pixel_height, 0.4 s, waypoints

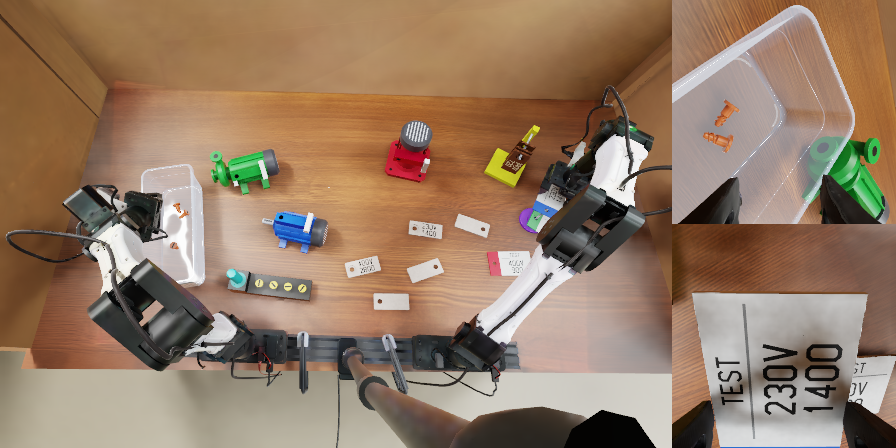R 544 844 399, 0 100 0, 86 0 -51, 63. L -433 787 356, -4 73 69, 35 -63 69, 37. Camera 930, -1 93 36, 100 1 0

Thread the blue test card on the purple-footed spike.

R551199073501500500495 L156204143500500500501
